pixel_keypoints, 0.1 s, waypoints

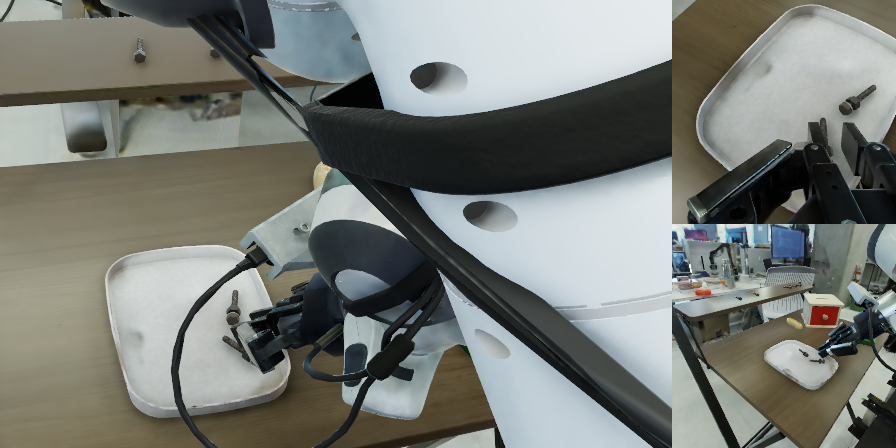R -73 93 889, -64 19 74, 62 -44 65, 22. Camera 690, 15 -76 -63

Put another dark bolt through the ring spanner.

R507644507409684508436654505
